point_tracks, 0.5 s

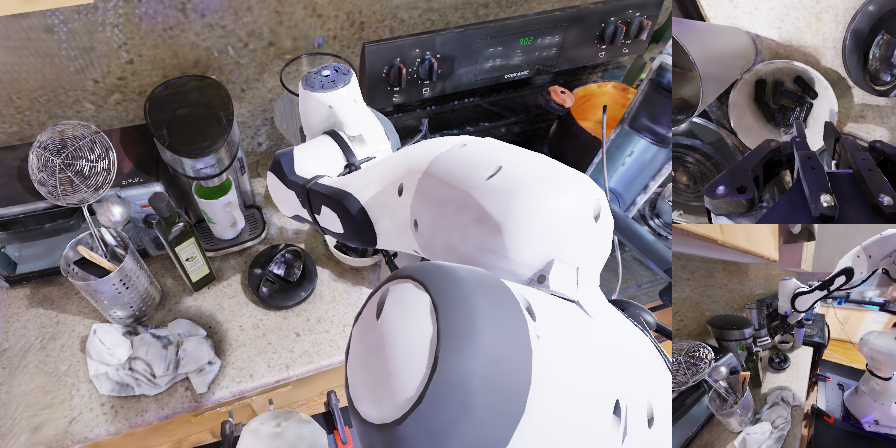R 14 -20 856, 8 50 86, -99 -1 10, 25. Camera 832, 0 -60 -80
0: (338.5, 178.1, 0.753)
1: (354.4, 214.2, 0.854)
2: (331.8, 214.0, 0.858)

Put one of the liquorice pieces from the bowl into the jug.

0: (342.4, 169.4, 0.766)
1: (362.4, 212.9, 0.853)
2: (340.4, 211.8, 0.864)
